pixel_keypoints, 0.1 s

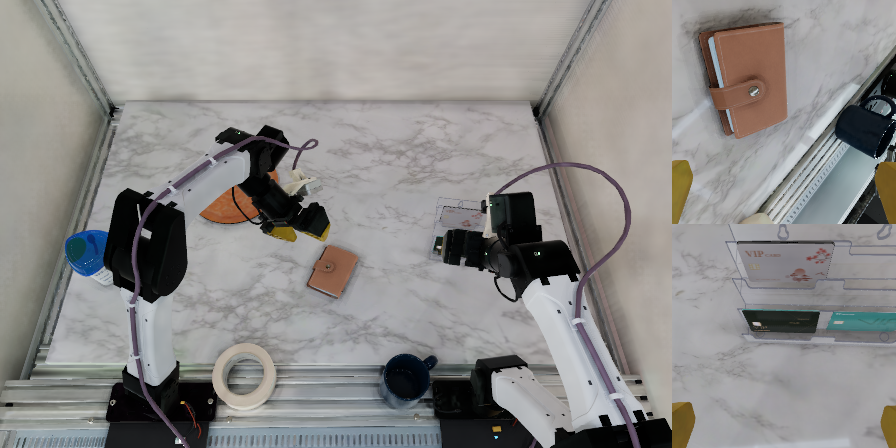R 268 48 883, -1 -2 100, 99 12 1, 93. L -57 27 938, 58 66 48, 66 -3 -75, 92. Camera 944, 1 -51 -86

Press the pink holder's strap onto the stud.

R672549483619524486682535482 L433459500491520497454521502
